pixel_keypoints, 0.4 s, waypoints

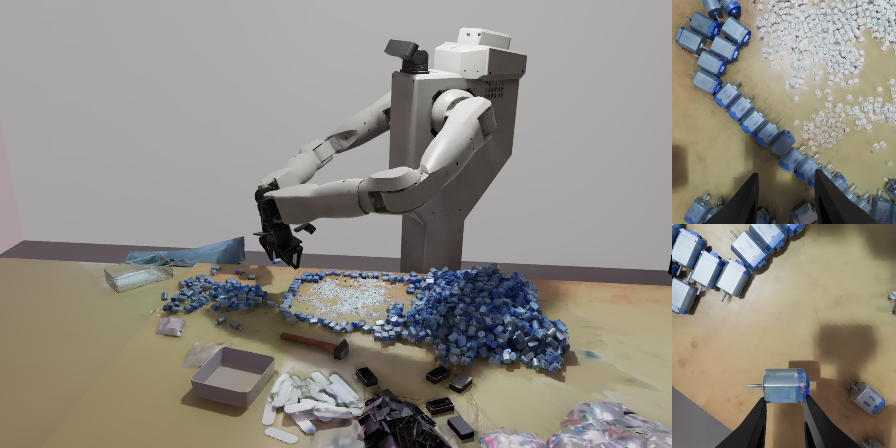R -210 112 2021, 12 98 14, -82 18 -54, 23. L -136 126 1866, 24 84 48, 55 29 -78, 34. Camera 871, 0 -94 -34

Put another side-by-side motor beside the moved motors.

R426500518432550509423552517 L466501543480551540476544538
